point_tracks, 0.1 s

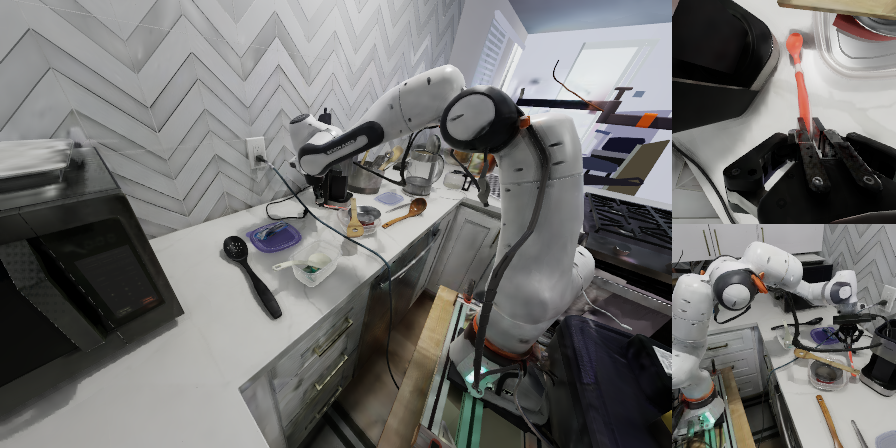R -64 -91 897, 14 67 73, 20 70 -68, 13. Camera 480, 6 -85 -53
0: (314.9, 178.8, 0.810)
1: (320.3, 199.9, 0.909)
2: (321.5, 204.9, 0.886)

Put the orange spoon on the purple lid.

0: (309.5, 175.2, 0.769)
1: (316.0, 197.6, 0.867)
2: (317.4, 200.7, 0.854)
